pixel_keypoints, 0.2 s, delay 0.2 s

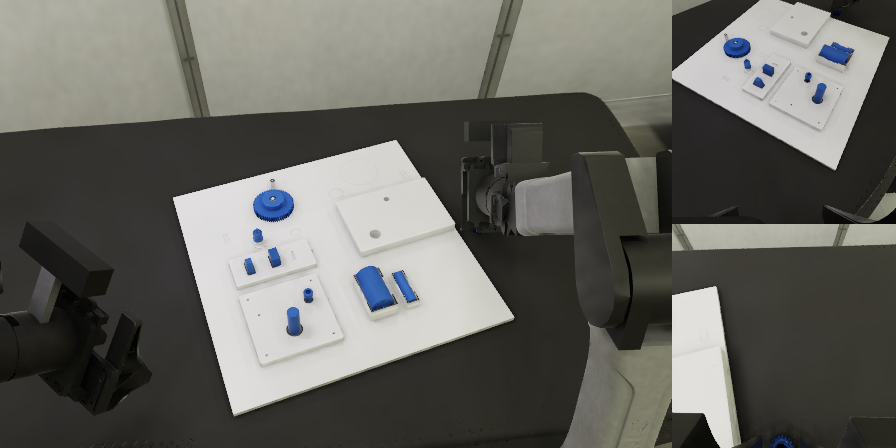R 213 -7 924, -2 -14 99, 100 -3 2, 32. L -230 143 662, 49 -1 87, 78 45 -43, 73. Camera 711, -1 -66 -75

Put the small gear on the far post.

R667509497636490497650489497 L178741500314740499257665502
